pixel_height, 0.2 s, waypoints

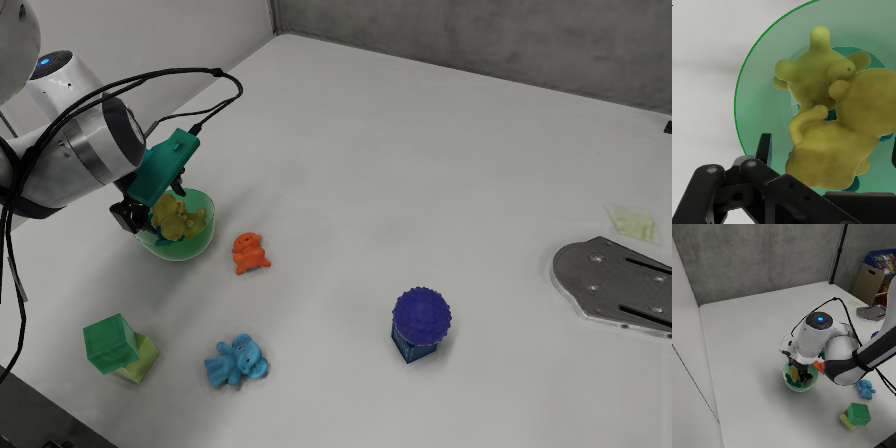R -340 593 591, 9 98 19, -44 21 -87, 87. Camera 670, -3 73 68, 100 4 0

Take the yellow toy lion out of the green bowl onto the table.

R169213077500500500461
